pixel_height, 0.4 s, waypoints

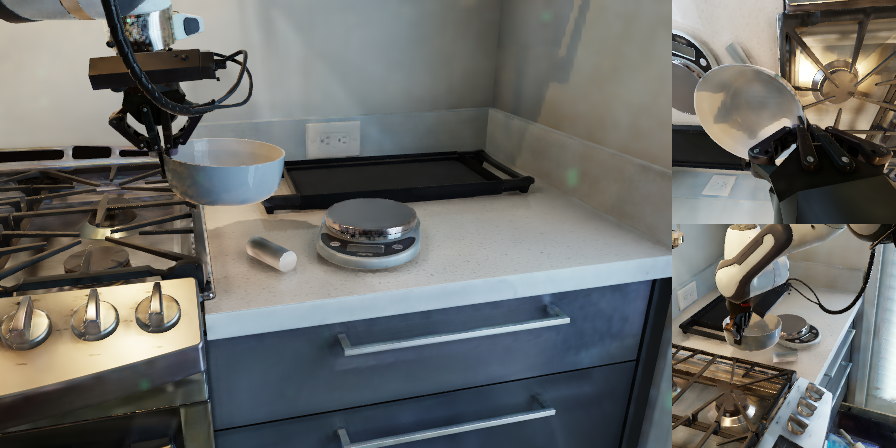R -247 236 844, 3 99 16, -98 7 -21, 5. Camera 369, 0 36 93, 100 0 0

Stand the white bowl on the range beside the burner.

R055169142503501500495
